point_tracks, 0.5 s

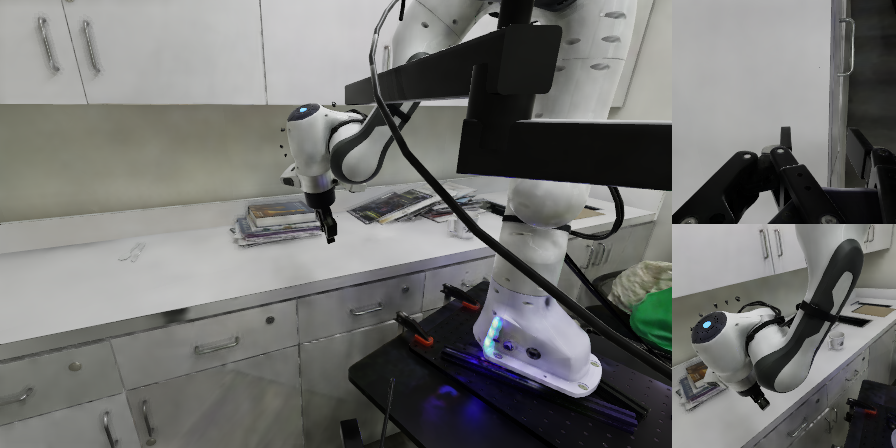R -23 27 858, 12 73 67, 35 60 -72, 47. Camera 466, 0 -94 -34
0: (320.9, 199.3, 0.778)
1: (323.9, 226.4, 0.883)
2: (331.8, 241.6, 0.834)

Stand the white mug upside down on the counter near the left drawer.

0: (373.1, 187.3, 0.880)
1: (378.1, 214.0, 0.978)
2: (387.9, 224.7, 0.925)
